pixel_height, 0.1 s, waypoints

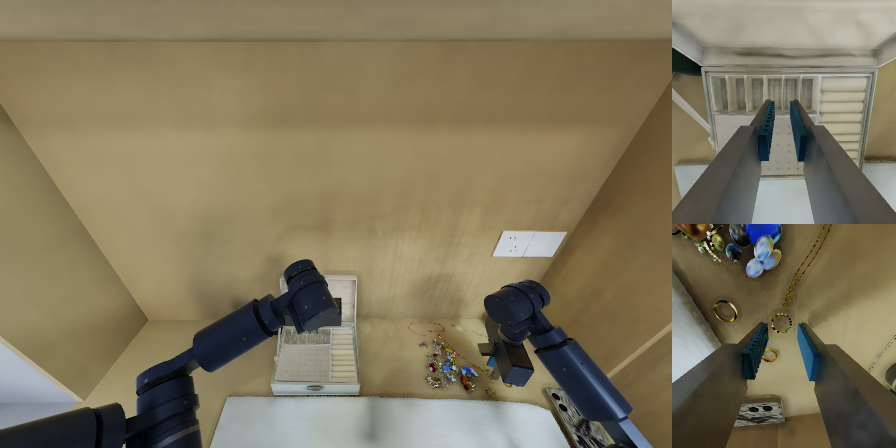R 446 693 338, 8 100 -1, 25 -1 97, 28. L -67 602 403, 0 96 26, 100 0 -1, 15. Base. Camera 716, 0 52 85, 100 0 0

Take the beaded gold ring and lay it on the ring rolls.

R493370020500500500501 L313329115500500500499 B500500500
